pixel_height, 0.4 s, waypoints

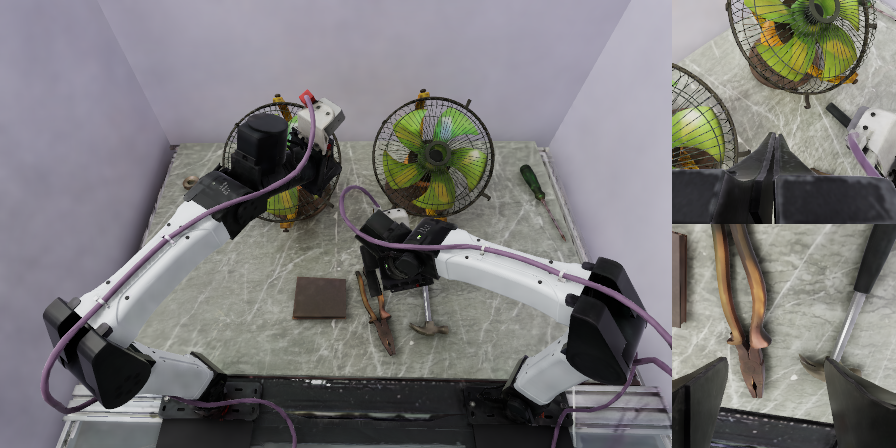R 101 756 372, -5 91 41, 98 -3 20, 71. L -14 533 500, 67 32 67, 71 -1 -70, 0. Camera 872, -2 82 57, 100 3 0

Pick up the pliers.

R383284121502493503501 L336168335499499501500
